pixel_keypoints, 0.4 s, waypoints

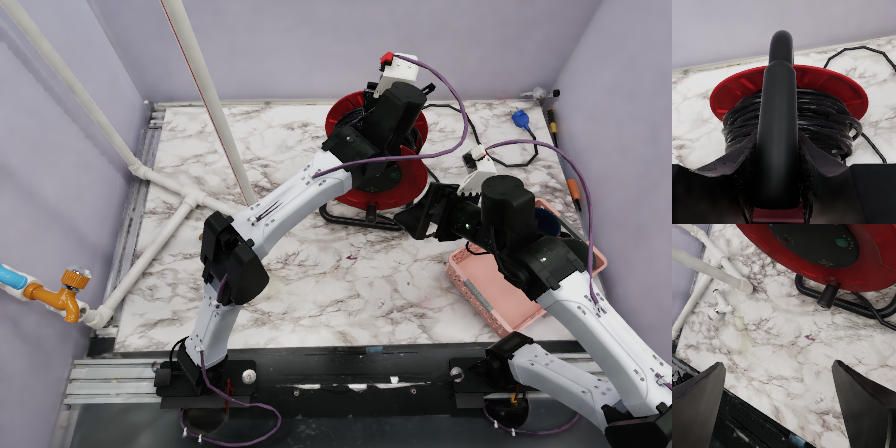R 151 -19 801, -57 -43 70, 78 -3 62, 86. L 87 -222 858, 8 -69 72, 99 14 3, 27. Camera 958, 1 -48 -88

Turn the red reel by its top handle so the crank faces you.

R632529500 L524376497522329502512328499
